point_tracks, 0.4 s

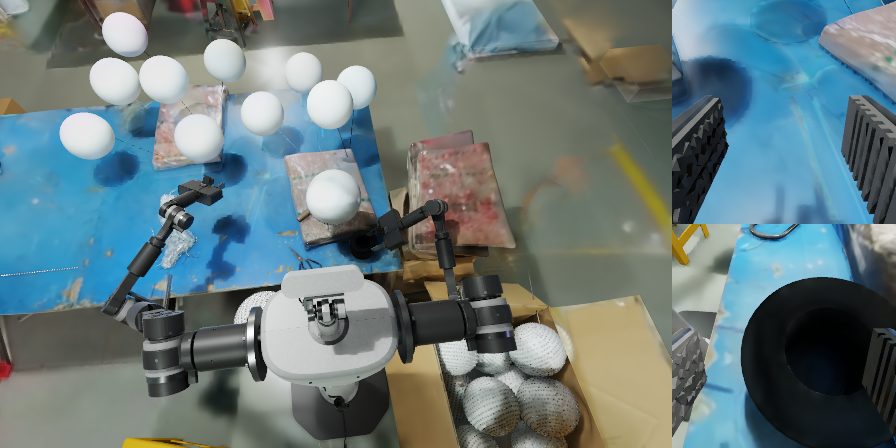R 148 69 1435, -71 46 53, -19 -86 48, 63. L -486 -164 1454, 33 -41 85, 93 32 -20, 45. Camera 1419, -2 -49 -87
0: (396.6, 227.6, 1.371)
1: (375.2, 250.3, 1.415)
2: (370.3, 232.1, 1.455)
10: (197.9, 193.8, 1.352)
11: (224.1, 186.2, 1.447)
12: (210.3, 181.6, 1.461)

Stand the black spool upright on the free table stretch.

0: (387.7, 236.8, 1.412)
1: (367.2, 258.6, 1.455)
2: (362.6, 241.1, 1.495)
10: (197.9, 193.8, 1.352)
11: (224.0, 186.2, 1.447)
12: (210.4, 181.6, 1.461)
